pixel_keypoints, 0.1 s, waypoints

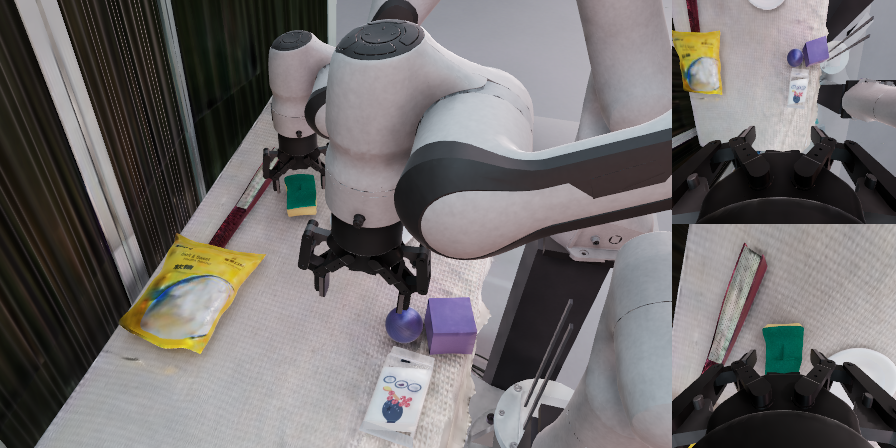R -72 -77 1260, 0 71 71, 99 -10 9, 85. L 31 85 721, -2 71 70, 97 19 -17, 85. Camera 883, 0 -70 -71

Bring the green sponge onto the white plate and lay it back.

R462380506440453506490446505
